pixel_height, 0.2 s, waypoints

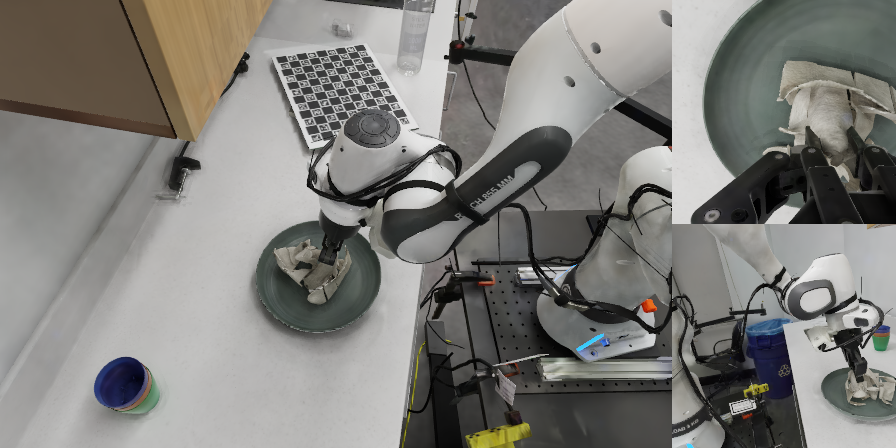R -14 736 432, -18 98 4, -27 -1 -96, 23. Camera 827, 0 83 56, 100 0 0

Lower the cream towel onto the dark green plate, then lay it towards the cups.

R330244126500500499477
